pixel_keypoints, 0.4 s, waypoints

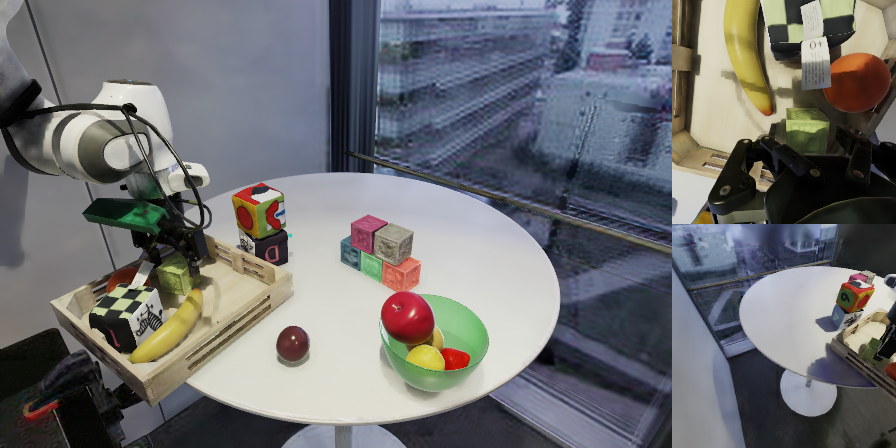R -307 89 758, 0 88 48, -95 -15 28, 85. Camera 483, 0 -88 -48

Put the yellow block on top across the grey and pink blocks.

R331488508366578509323564506
